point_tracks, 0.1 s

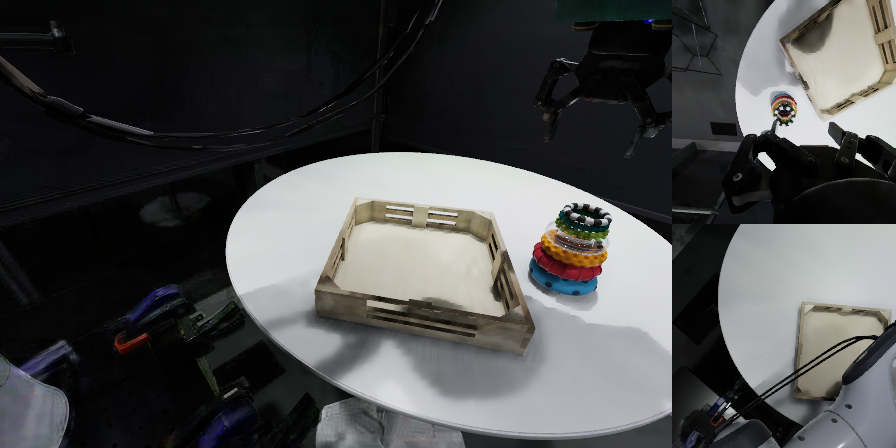R 338 -104 429, 0 85 52, -69 -38 62, 88. Camera 361, 0 -85 -52
0: (626.3, 47.1, 0.367)
1: (634.3, 157.6, 0.396)
2: (540.9, 139.5, 0.462)

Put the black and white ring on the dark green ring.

done
